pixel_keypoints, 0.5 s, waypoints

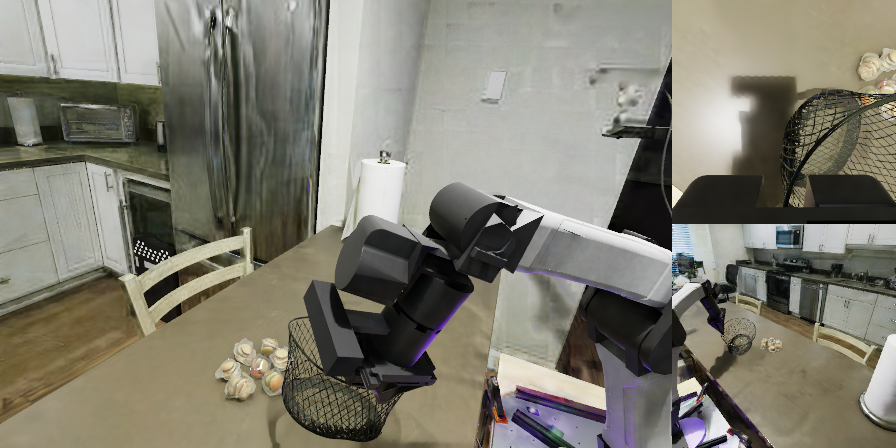R 60 209 427, -42 80 42, -27 -55 79, 3. Camera 499, 7 -93 -35

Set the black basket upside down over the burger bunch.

R617566505536663475536648474
